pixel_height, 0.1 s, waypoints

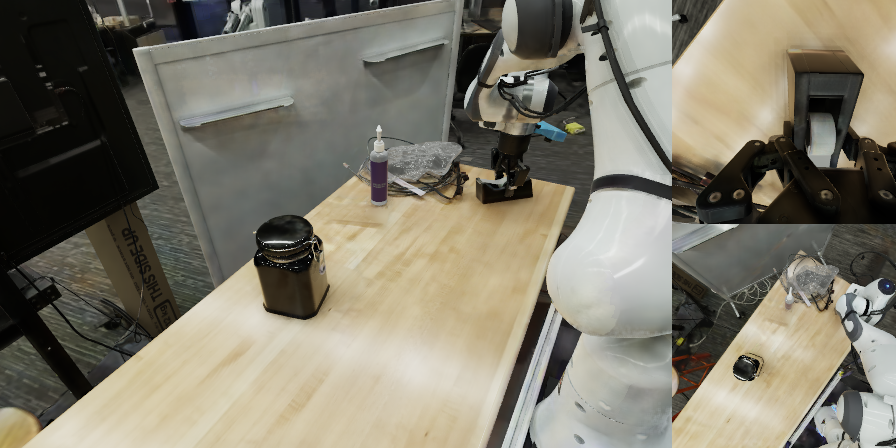R 424 569 929, 0 100 0, 19 0 -98, 48. Camera 599, -4 58 81, 100 6 0

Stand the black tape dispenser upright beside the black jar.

R503170090500499500459
